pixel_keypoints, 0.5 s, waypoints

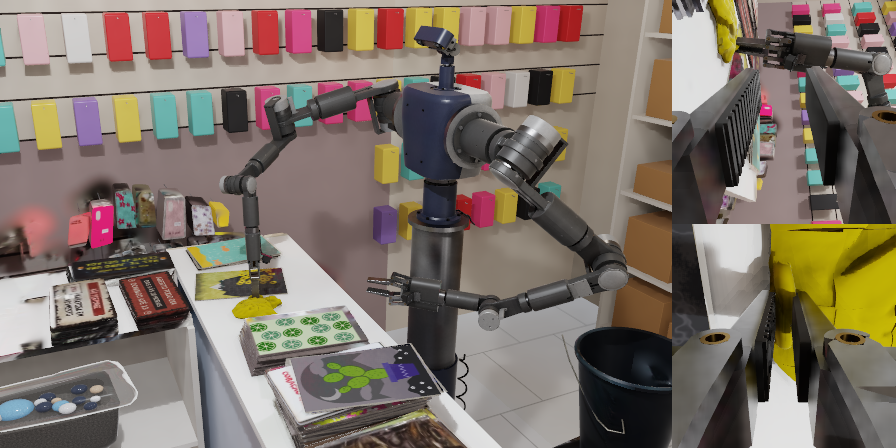R -246 214 2015, 4 99 15, 16 14 -98, 9. L 104 175 1881, -96 -14 25, 5 -93 -35, 24. Camera 922, 0 -94 -34

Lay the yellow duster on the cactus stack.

R417540496420596494419599499 L577602500537579499536604501
